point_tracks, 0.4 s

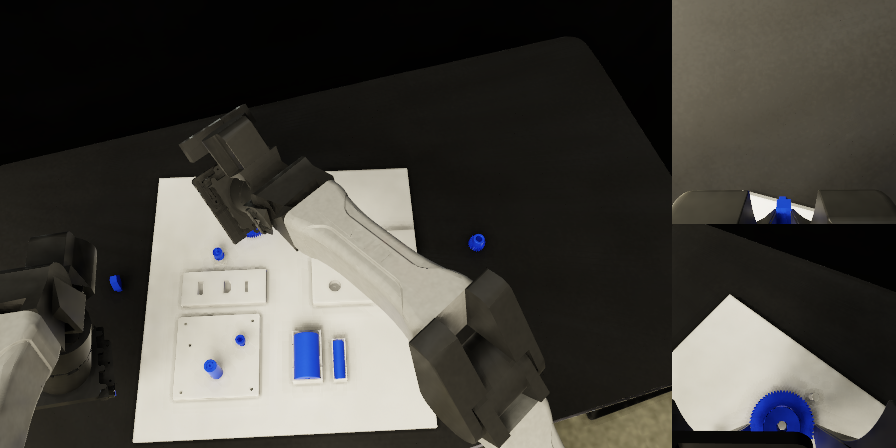R -121 -15 829, -40 -10 91, 77 -57 27, 56. L -275 196 687, -33 55 77, -27 -83 49, 10. Camera 777, 0 -44 -90
0: (277.5, 221.9, 0.720)
1: (230.4, 228.6, 0.819)
2: (273.3, 198.6, 0.840)
10: (107.5, 350.2, 0.595)
11: (104.3, 377.1, 0.694)
12: (106.1, 401.5, 0.680)

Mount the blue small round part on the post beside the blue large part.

0: (307.6, 212.2, 0.666)
1: (259.7, 209.6, 0.768)
2: (294.1, 188.7, 0.782)
10: (139.8, 317.4, 0.578)
11: (152.6, 319.2, 0.694)
12: (144.1, 334.4, 0.688)
